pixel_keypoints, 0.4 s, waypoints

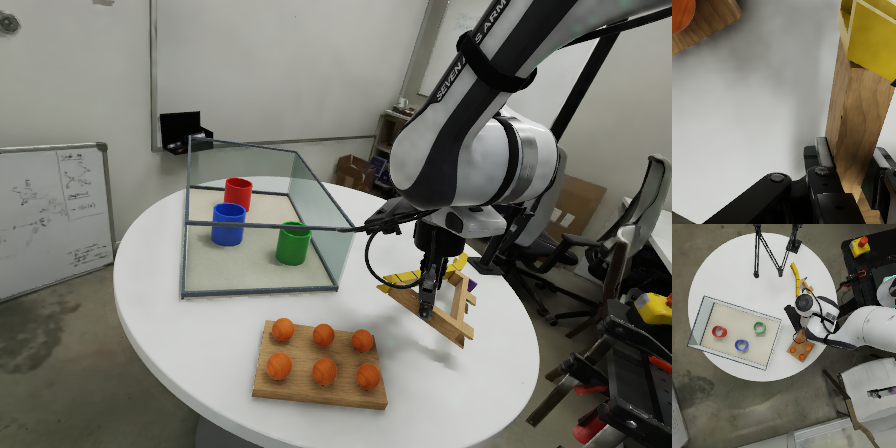R 153 143 550, -6 93 37, 41 -32 86, 19. Camera 397, 25 -86 -44

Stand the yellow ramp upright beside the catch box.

R613515487584609520583598492
